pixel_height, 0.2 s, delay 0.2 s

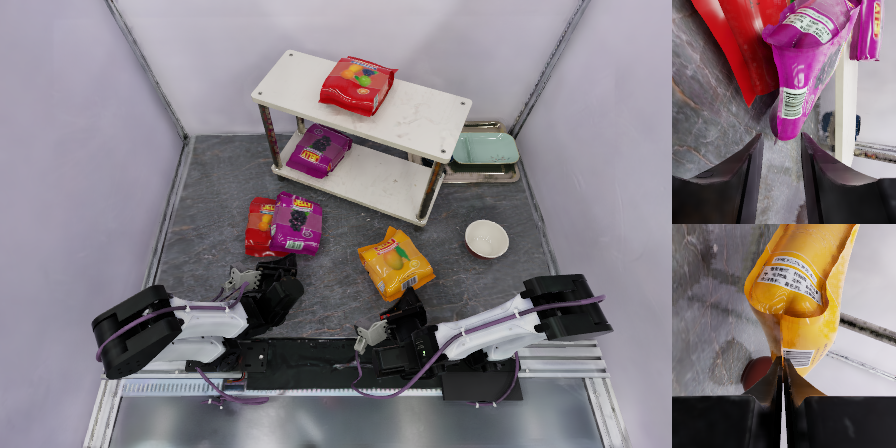R 150 864 301, -20 40 89, -20 -91 37, 2. L -151 903 403, -11 37 92, 27 -88 39, 28. Camera 973, -2 87 50, 100 3 0

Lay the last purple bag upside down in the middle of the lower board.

R408292109500500500498 L287266055494501507499
